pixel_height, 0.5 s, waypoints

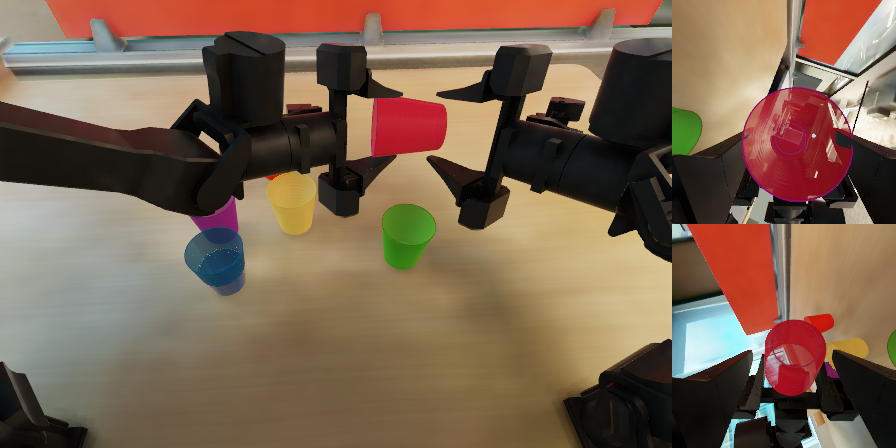R 124 249 348, -64 24 72, -1 94 -33, 73. L 67 258 362, 86 18 47, 1 -94 34, 67. Camera 465, 0 77 63, 100 0 0

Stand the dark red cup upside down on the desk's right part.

R434127213500500500478 L395130209501500500490
